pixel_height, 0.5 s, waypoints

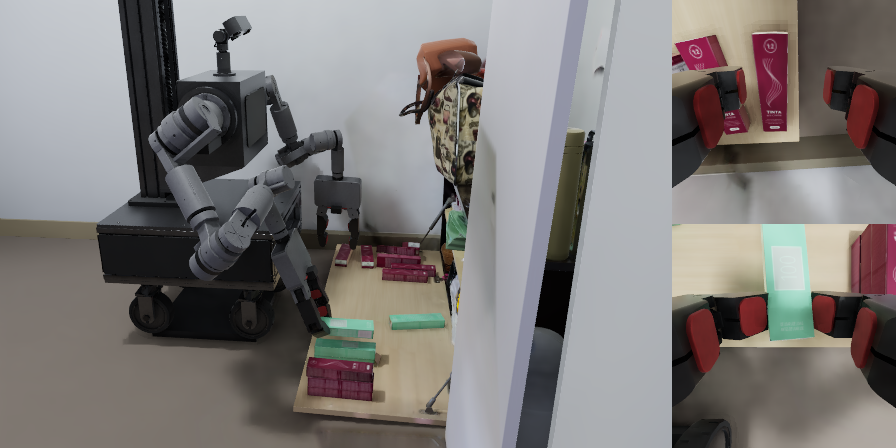R -30 859 1498, 40 92 -4, -10 1 -99, 15. L 9 883 2199, 0 98 18, -97 -4 22, 106. Camera 973, 0 34 94, 100 0 0

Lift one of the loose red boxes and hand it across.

R327328106500502499491 L339251055500500500499
